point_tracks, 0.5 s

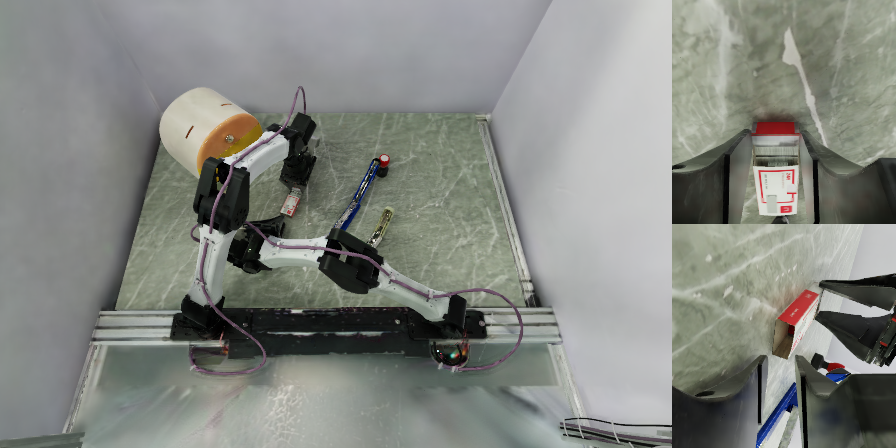R -166 -7 1030, 6 -58 81, 0 -81 -58, 22. L -120 -117 1089, 6 24 97, 95 28 -13, 34. Camera 936, 1 -46 -89
0: (270.9, 247.6, 0.932)
1: (280.3, 227.3, 1.042)
2: (278.9, 215.8, 1.018)
10: (290.2, 171.6, 0.973)
11: (305.7, 188.9, 1.085)
12: (289.5, 184.2, 1.093)

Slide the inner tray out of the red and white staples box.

0: (270.9, 247.5, 0.932)
1: (280.3, 227.3, 1.042)
2: (279.0, 215.8, 1.018)
10: (291.8, 167.3, 0.980)
11: (306.5, 185.0, 1.092)
12: (291.2, 180.6, 1.099)
